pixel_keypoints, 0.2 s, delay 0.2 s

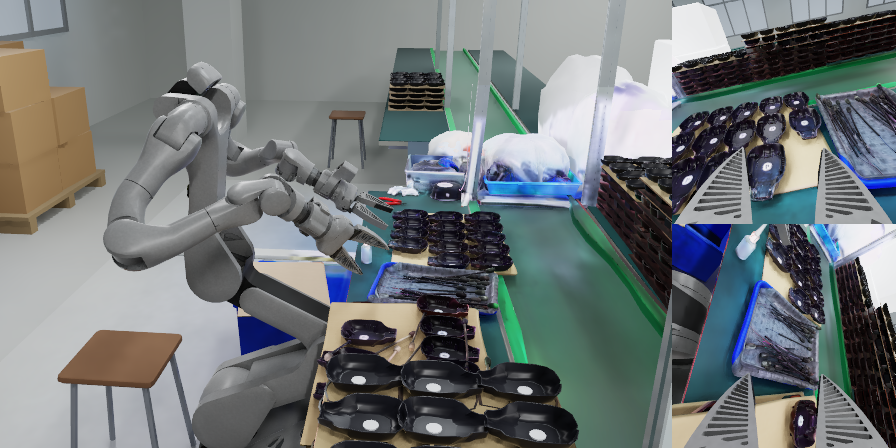R 90 87 1727, 70 46 54, 68 -67 -30, 85. L 153 -20 2084, 87 49 6, -22 50 -84, 95. Camera 829, 0 -94 -34

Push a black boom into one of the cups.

R519512511536570503559529522 L526467495557509497561485494
